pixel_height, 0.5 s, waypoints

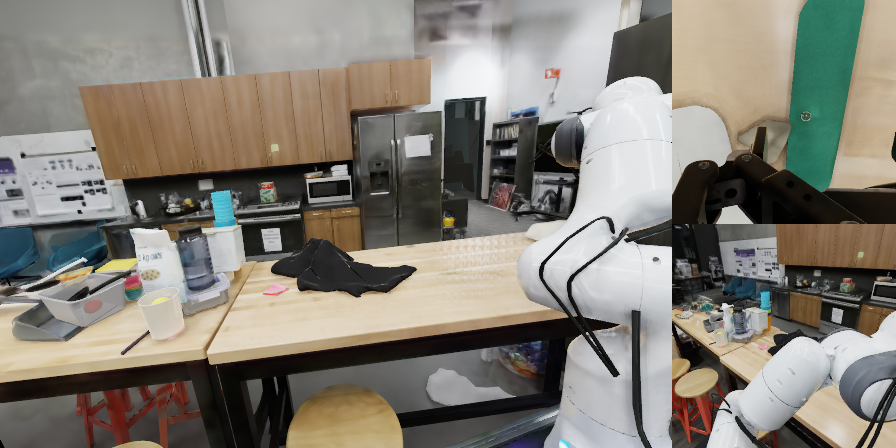R 890 333 857, -1 100 -2, -98 -1 -18, 88. Camera 451, -2 25 97, 100 9 0

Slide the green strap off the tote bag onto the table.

R605265002502508499499
